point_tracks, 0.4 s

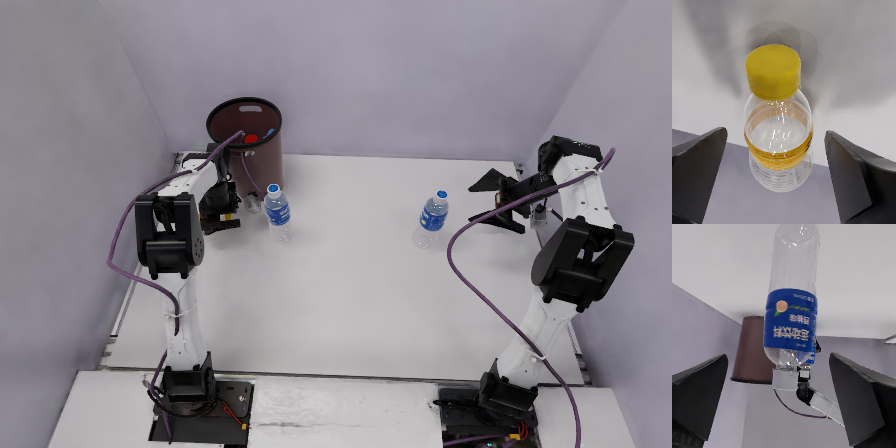R 343 -47 878, -49 34 80, -18 86 -47, 86. L -363 -16 1015, -19 46 87, 23 88 -42, 86. Camera 874, 1 -57 -82
0: (519.8, 183.9, 0.782)
1: (475.6, 187.3, 0.903)
2: (475.8, 223.3, 0.853)
10: (202.3, 196.0, 0.911)
11: (209.7, 235.0, 0.993)
12: (206.7, 202.6, 1.037)

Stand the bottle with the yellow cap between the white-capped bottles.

0: (519.9, 183.9, 0.782)
1: (475.6, 187.3, 0.903)
2: (475.8, 223.3, 0.853)
10: (202.5, 199.2, 0.918)
11: (210.1, 238.0, 0.999)
12: (206.7, 205.9, 1.044)
